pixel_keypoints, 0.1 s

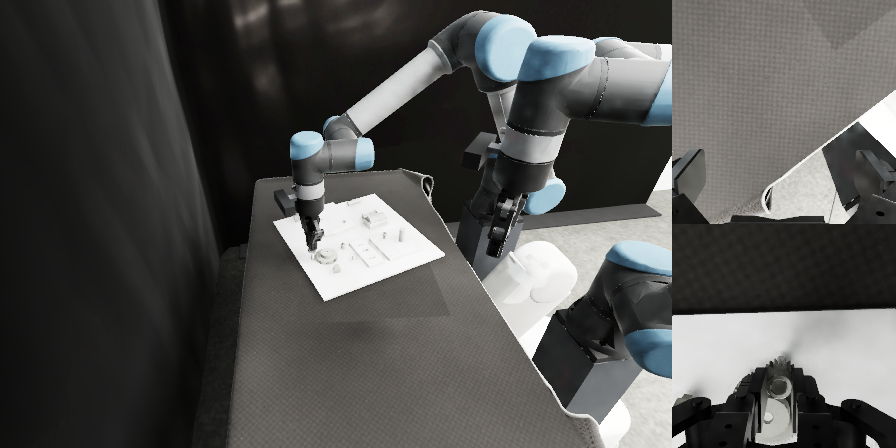R -66 49 1022, 1 82 57, -42 -52 75, 14. L 277 24 631, 1 82 57, 54 -49 69, 85. Camera 696, -1 -82 -57

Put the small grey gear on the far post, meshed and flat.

R474474504477532509475526499
